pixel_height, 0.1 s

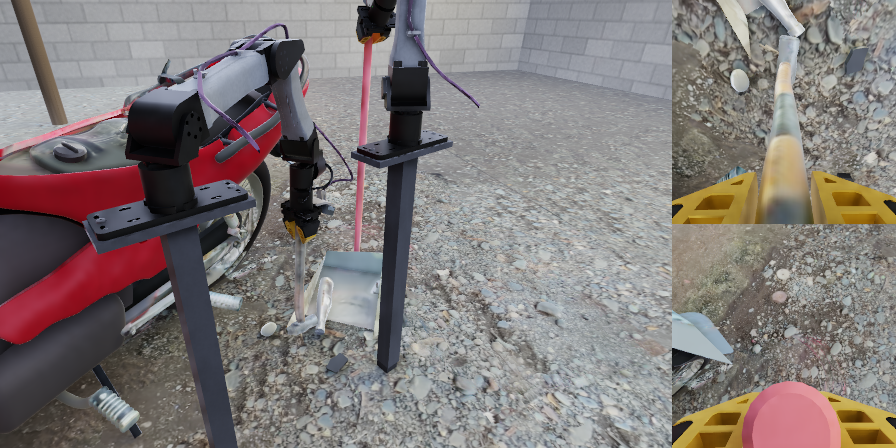R 90 74 1237, -24 67 71, 95 1 31, 23. L -90 516 899, -4 100 -5, 73 -1 -68, 22. Camera 853, 0 47 88, 100 0 0

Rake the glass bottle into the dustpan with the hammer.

R368039779500500500477 L297231351505450499478
